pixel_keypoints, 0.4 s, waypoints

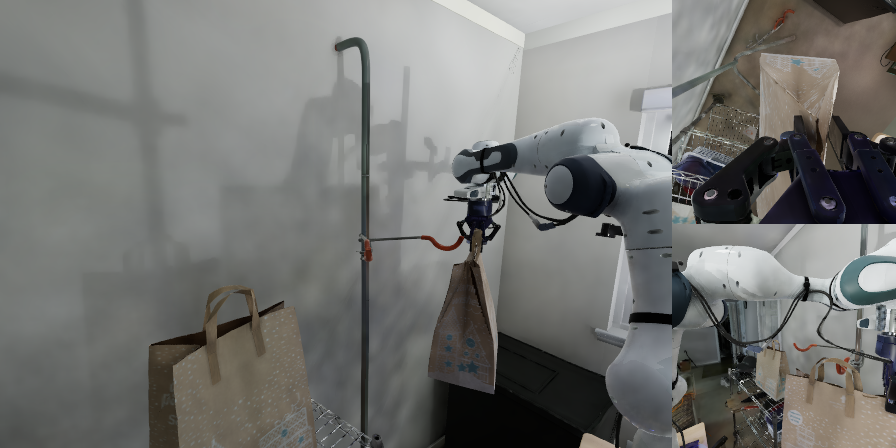R 470 81 1100, -1 99 17, 92 8 -39, 28. Camera 605, 1 -98 -17

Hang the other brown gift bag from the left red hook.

R647488470640542465647543473
